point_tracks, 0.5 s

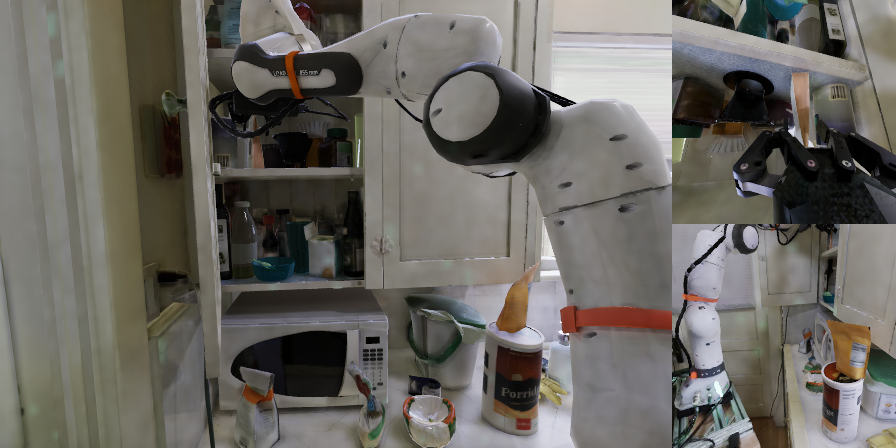R -211 -245 854, -25 47 84, -95 4 -31, 54. Camera 598, -1 -99 -10
0: (258.3, 93.6, 0.752)
1: (270.1, 131.3, 0.865)
2: (241.2, 130.0, 0.842)

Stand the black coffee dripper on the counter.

0: (259.9, 73.2, 0.707)
1: (272.0, 115.8, 0.820)
2: (241.5, 114.0, 0.796)
